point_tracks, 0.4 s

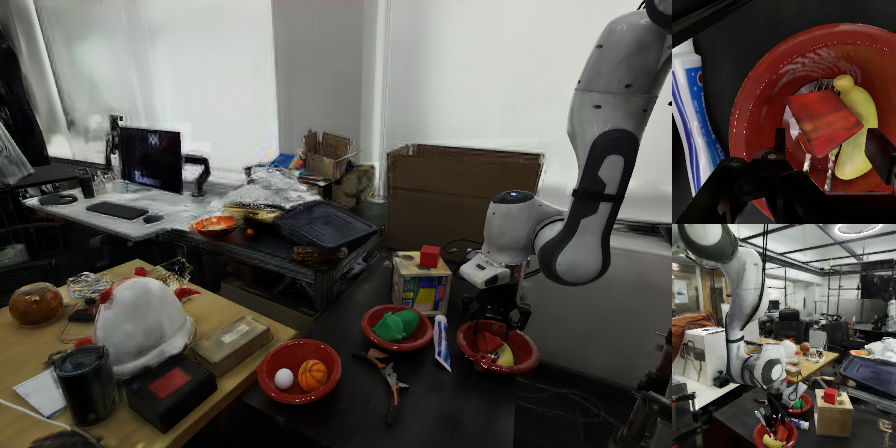R 363 259 792, 6 90 42, 91 13 -40, 62. Camera 586, 0 -94 -35
0: (497.6, 292.2, 0.741)
1: (471.7, 329.5, 0.808)
2: (509.7, 338.5, 0.775)

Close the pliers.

0: (497.7, 290.6, 0.742)
1: (471.5, 327.6, 0.810)
2: (510.1, 336.9, 0.776)
